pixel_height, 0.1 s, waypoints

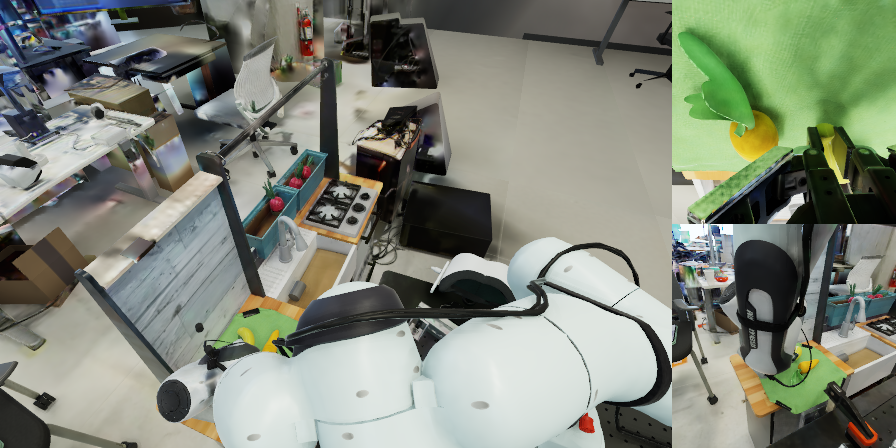R -242 872 400, 9 80 59, -98 -2 17, 12. Camera 911, 0 69 72, 100 0 0

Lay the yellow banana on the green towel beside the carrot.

R245363024496501498488
